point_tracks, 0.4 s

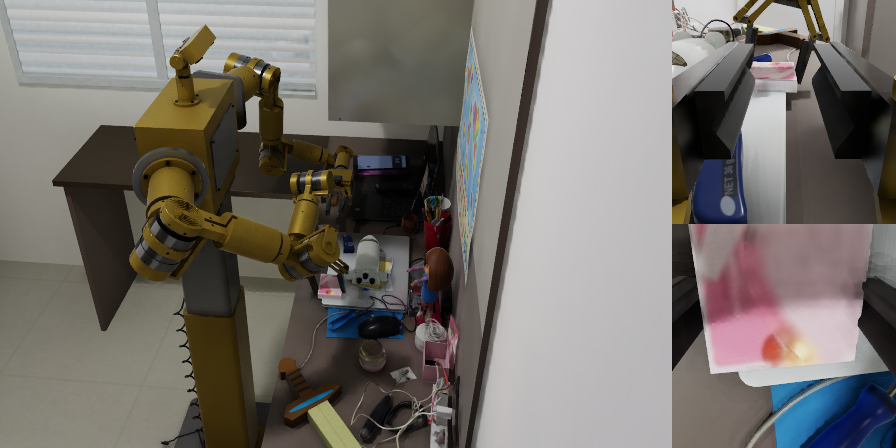R -16 199 1999, 23 81 54, 97 -14 -21, 69. L -6 -42 2185, -10 59 -80, -99 -5 9, 29. Camera 1322, 0 -83 -56
0: (320.7, 259.6, 1.934)
1: (315.9, 293.3, 2.008)
2: (345.2, 289.8, 1.989)
10: (337.8, 190.5, 2.281)
11: (326.6, 210.5, 2.187)
12: (341.6, 211.3, 2.182)

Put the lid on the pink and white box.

0: (326.6, 249.9, 1.882)
1: (322.0, 284.8, 1.955)
2: (351.1, 281.3, 1.937)
10: (337.9, 190.5, 2.281)
11: (326.4, 210.6, 2.187)
12: (341.9, 211.3, 2.182)
